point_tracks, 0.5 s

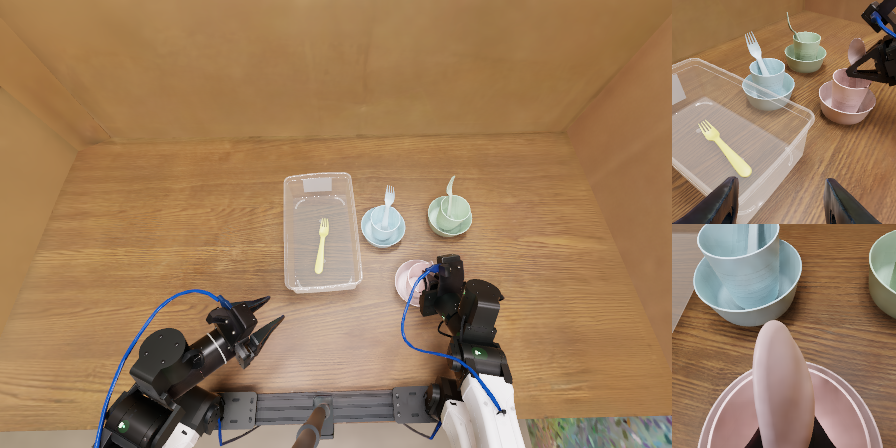R 210 119 728, -20 -45 87, 98 -15 14, 7. L -119 160 579, 73 -43 54, 65 68 -33, 42. Camera 814, -1 -43 -90
0: (453.6, 311.2, 0.624)
1: (421.1, 276.3, 0.726)
2: (431.8, 274.3, 0.730)
10: (210.2, 353.1, 0.514)
11: (281.4, 324.2, 0.568)
12: (261.8, 298.0, 0.589)

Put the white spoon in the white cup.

0: (453.5, 311.1, 0.624)
1: (415.0, 277.2, 0.725)
2: (437.8, 273.0, 0.733)
10: (210.2, 353.1, 0.514)
11: (281.5, 324.3, 0.568)
12: (261.8, 298.1, 0.589)
